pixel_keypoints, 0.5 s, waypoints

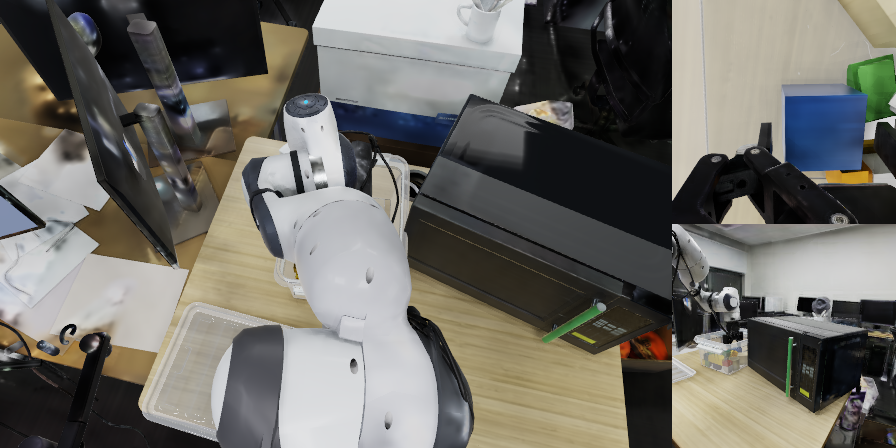R -15 -11 968, 9 51 86, -5 86 -51, 75. Camera 889, 0 -48 -88

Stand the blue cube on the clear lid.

R487446499493478488492507511
